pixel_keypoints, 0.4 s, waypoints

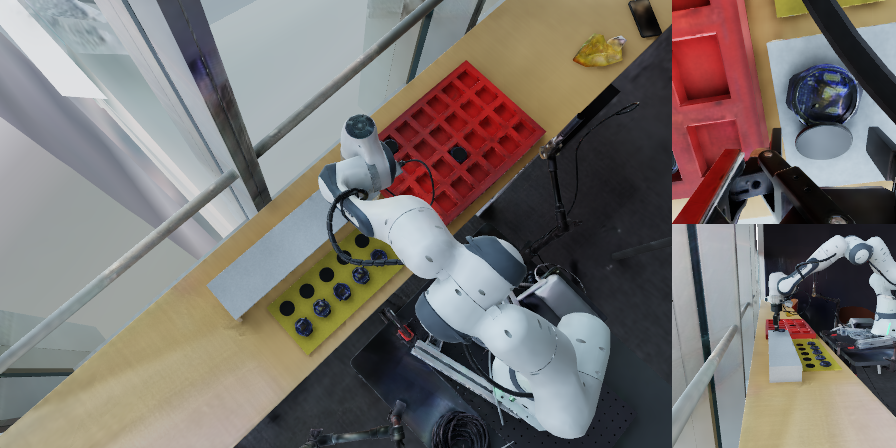R 57 -129 1469, 1 28 96, -82 54 -15, 66. Camera 1466, 1 -28 -96

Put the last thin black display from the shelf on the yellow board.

R520410505524428502512439507
